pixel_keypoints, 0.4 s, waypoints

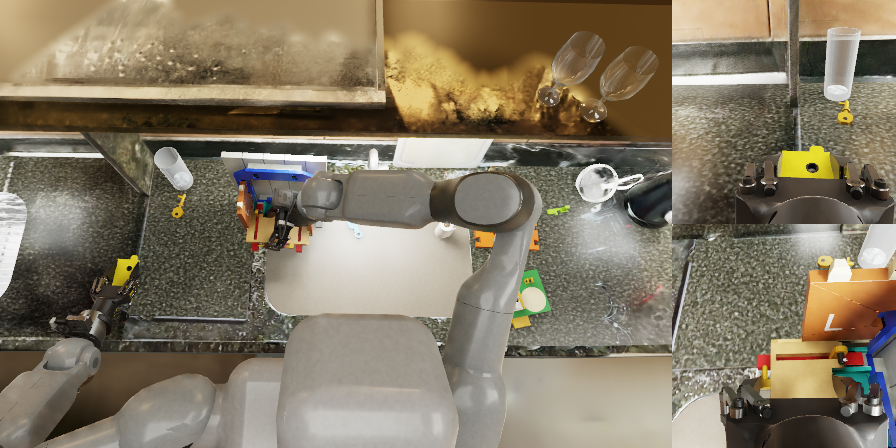R -178 21 1171, -51 27 82, 5 -94 34, 79. L -535 104 1168, 3 -67 74, 100 4 -1, 55. Camera 1217, 1 -33 -94

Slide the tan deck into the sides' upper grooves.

R451487502429530505433482500 L274616500305562500280560500
